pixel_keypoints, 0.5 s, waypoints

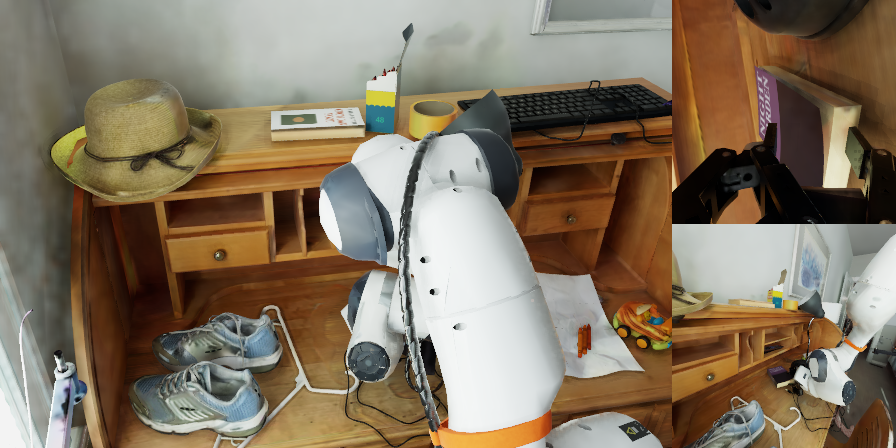R 123 200 1288, 21 -5 98, -12 99 8, 56. Camera 908, 0 -84 -54

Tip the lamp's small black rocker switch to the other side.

R548675484558629486553678486
